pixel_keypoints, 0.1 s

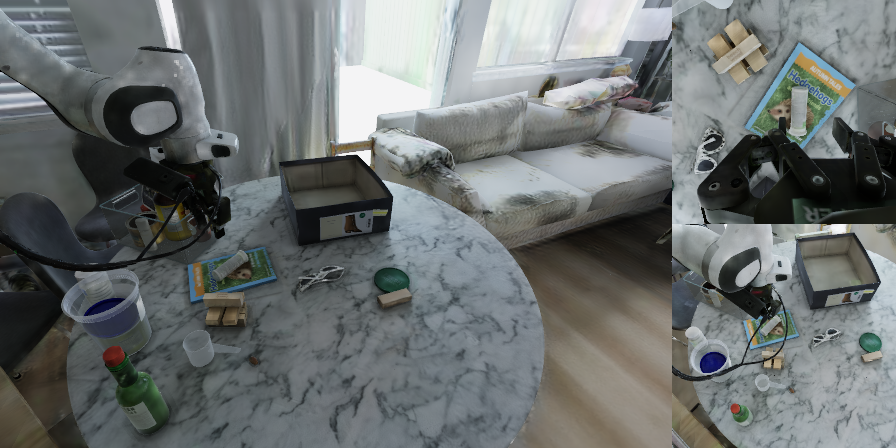R -269 10 715, 0 82 57, -83 -32 46, 55. Camera 570, 1 -82 -57

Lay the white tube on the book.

R364432503387514504367499500
